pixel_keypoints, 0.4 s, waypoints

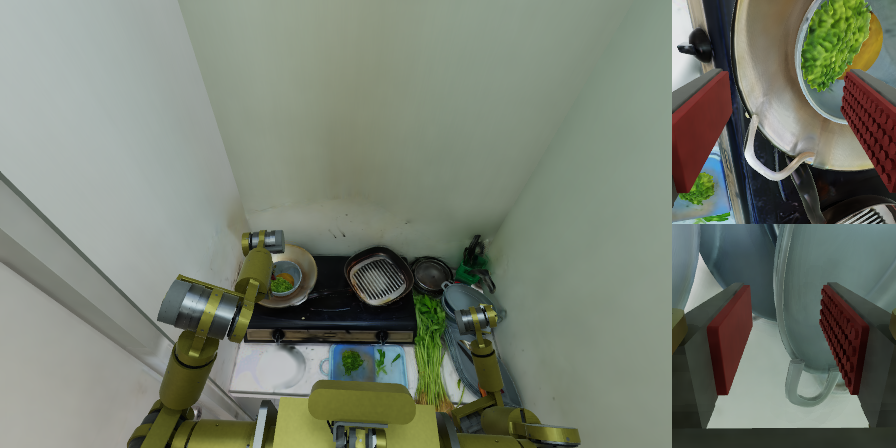R 552 370 1245, 32 30 90, 18 -95 26, 34. L -230 223 1158, 1 49 87, 8 -87 49, 55. Camera 1361, 0 -65 -76

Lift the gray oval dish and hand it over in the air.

R644645523641659521642633522 L429577500438578502434612498
